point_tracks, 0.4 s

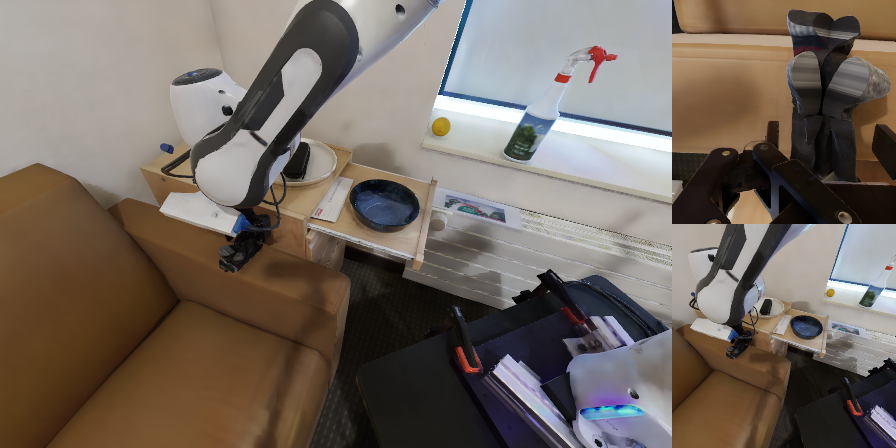R -206 41 608, -7 70 71, -93 -30 20, 71. Camera 488, 6 -70 -71
0: (233.9, 202.1, 0.522)
1: (262.4, 248.6, 0.599)
2: (227.5, 236.0, 0.617)

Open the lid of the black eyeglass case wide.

0: (228.8, 163.3, 0.474)
1: (265.4, 219.8, 0.550)
2: (219.7, 205.5, 0.572)
